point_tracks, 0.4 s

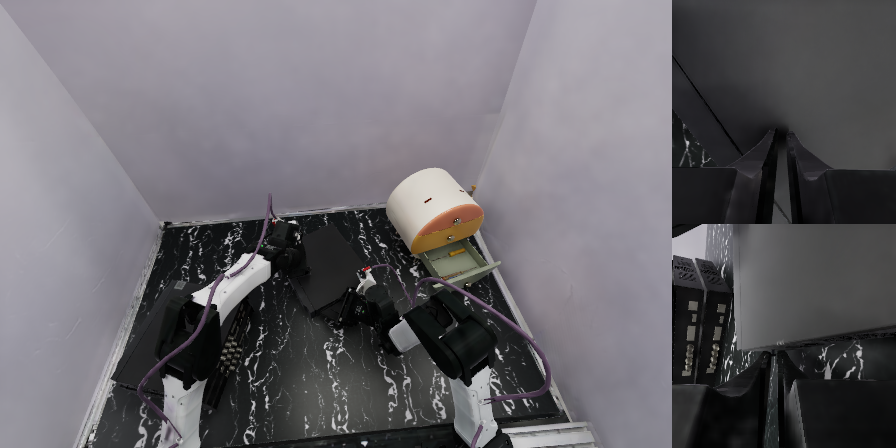R -26 246 900, -78 -17 61, 52 37 77, 4. L -90 140 954, 26 12 96, 93 -29 -21, 8. Camera 873, -3 -65 -76
0: (361.5, 325.7, 0.827)
1: (324.5, 309.7, 0.891)
2: (329.0, 311.1, 0.909)
10: (290.4, 271.2, 0.839)
11: (310.4, 269.1, 0.951)
12: (301.8, 271.5, 0.957)

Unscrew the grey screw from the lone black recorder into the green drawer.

0: (354.7, 327.2, 0.804)
1: (323.8, 310.6, 0.891)
2: (329.3, 310.0, 0.903)
10: (290.4, 273.5, 0.843)
11: (310.0, 272.4, 0.955)
12: (301.4, 274.8, 0.960)
